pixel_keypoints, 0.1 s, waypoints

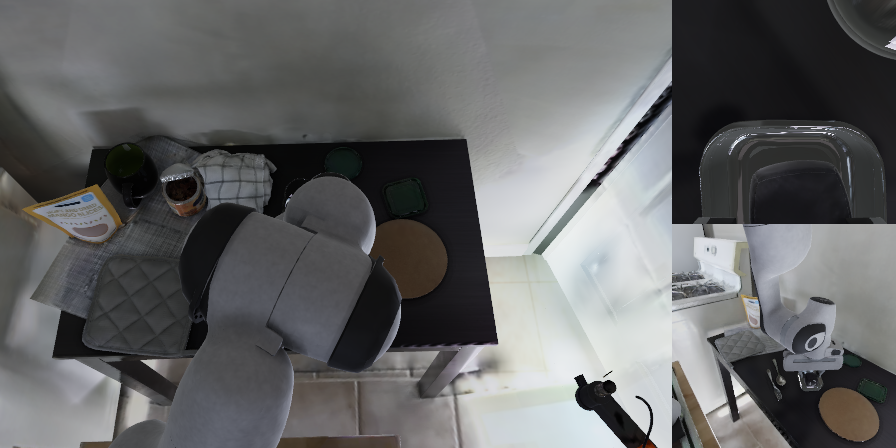R -10 65 1162, 0 44 90, 58 -73 36, 43. Camera 1126, 0 -44 -90

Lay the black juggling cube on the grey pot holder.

R496511510486566508506529510
